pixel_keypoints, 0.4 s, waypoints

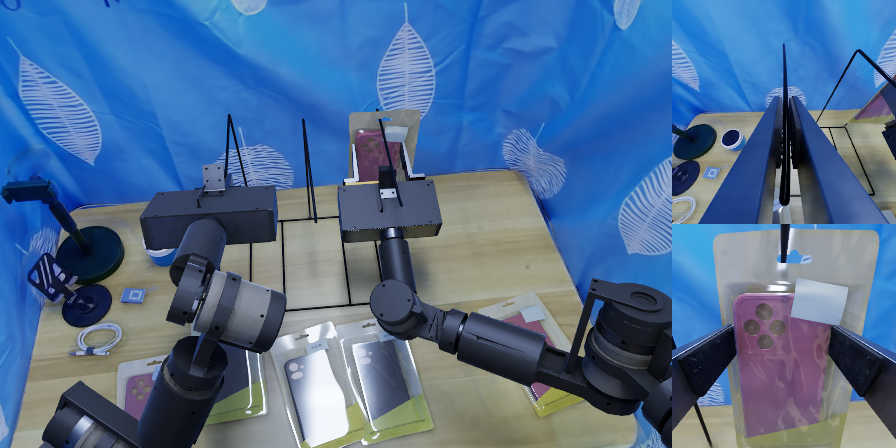R 74 -123 876, -9 -87 48, 100 -7 5, 76. L -163 -59 750, -7 -42 91, 100 -7 5, 4. Camera 867, 0 -58 -81

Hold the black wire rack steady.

R551477509511391506571385507 L379489500397440500383441500
